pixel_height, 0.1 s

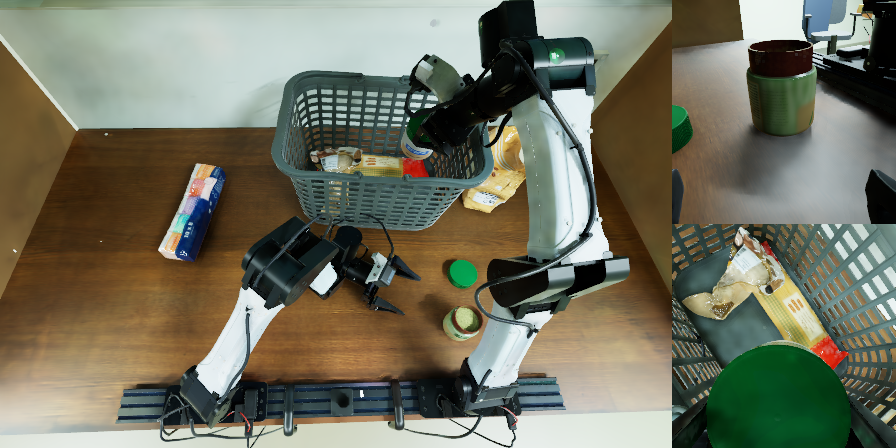R 177 457 450, -35 82 45, 60 -18 78, 67. L 177 760 232, 88 5 -47, -47 -2 -88, 88. Camera 802, 1 88 48, 100 -2 0

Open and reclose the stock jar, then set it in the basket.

R418124335502488506483 L408295042500500500501
